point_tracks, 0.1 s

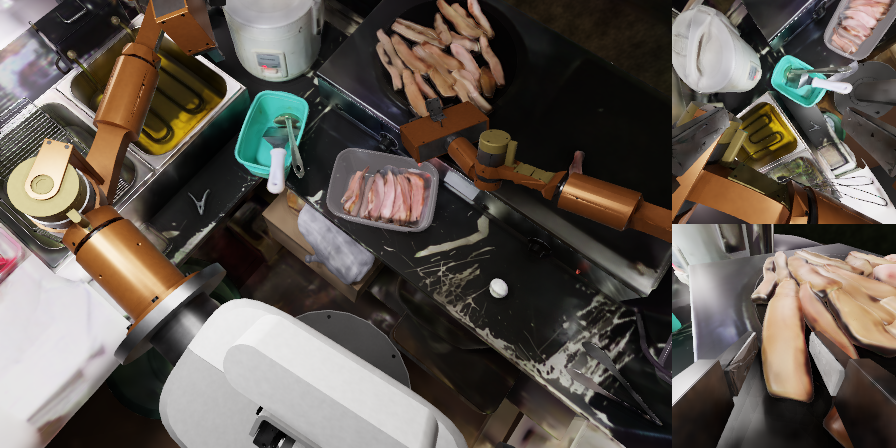R 189 -257 975, -28 -64 72, 93 -36 4, 39. L -199 -308 697, 15 12 98, 27 95 -16, 84. Camera 980, 0 -33 -95
0: (446.2, 134.4, 0.889)
1: (409.3, 112.4, 0.974)
2: (433.7, 103.2, 0.977)
10: (171.1, -21.5, 0.579)
11: (217.7, 58.4, 0.688)
12: (203.0, 0.8, 0.705)

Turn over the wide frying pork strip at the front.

0: (446.5, 134.3, 0.889)
1: (410.6, 112.0, 0.974)
2: (432.5, 103.8, 0.977)
10: (171.0, -21.3, 0.579)
11: (217.8, 58.4, 0.688)
12: (203.0, 0.8, 0.705)
